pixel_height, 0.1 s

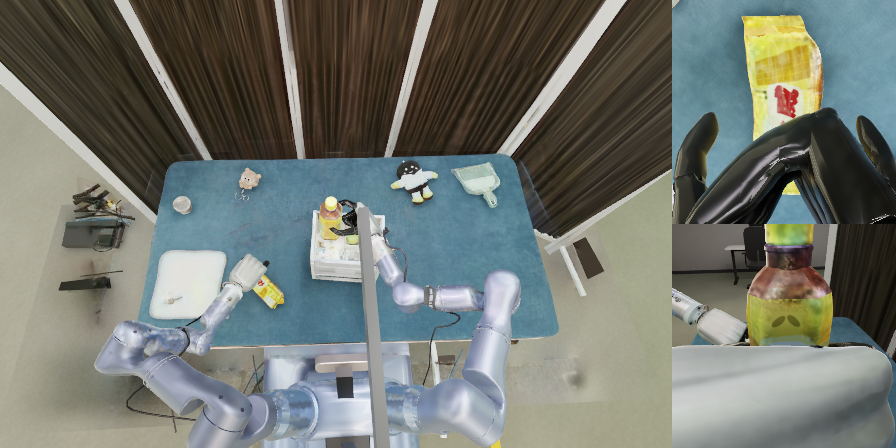R 10 936 422, -99 15 9, 9 0 100, 54, tips -10 95 121, -25 140 142, -26 84 88, -42 83 81, -55 84 64. L -253 1150 316, 1 100 -1, 65 0 76, 97, tips 30 74 133, 45 158 136, 36 81 79, 48 81 65, 66 80 60. Camera 1229, 2 92 40, 100 -2 0

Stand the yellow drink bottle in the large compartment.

R334221291500500500455t500500500i500500500 L252276079500500500498t500500500i500500500r500500500
